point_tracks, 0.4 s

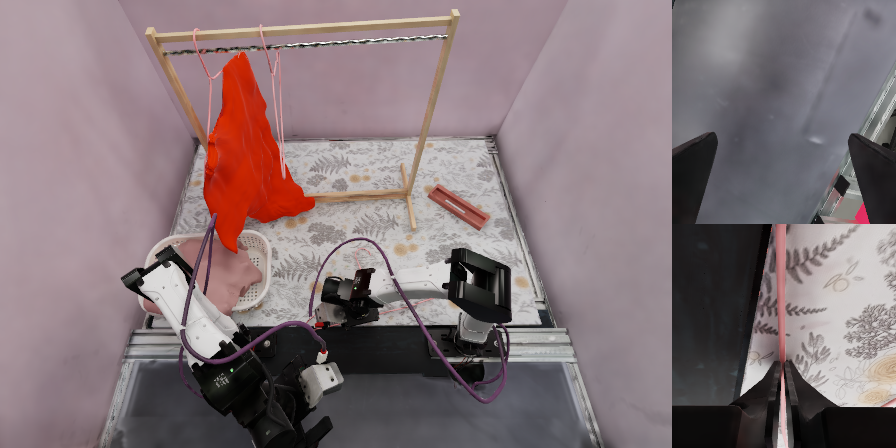R 89 259 947, -3 52 85, -24 -83 50, 3. L -59 388 670, 59 44 67, 42 54 -73, 93. Camera 961, -2 -51 -86
0: (373.3, 302.2, 0.845)
1: (369.0, 320.1, 0.941)
2: (366.6, 312.1, 0.953)
10: (261.6, 415.5, 0.589)
11: (317.0, 448.4, 0.629)
12: (296.7, 393.3, 0.711)

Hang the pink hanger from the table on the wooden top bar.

0: (375.1, 283.5, 0.795)
1: (369.9, 304.2, 0.892)
2: (367.8, 297.1, 0.902)
10: (261.5, 415.5, 0.589)
11: (317.0, 448.5, 0.629)
12: (296.7, 393.3, 0.711)
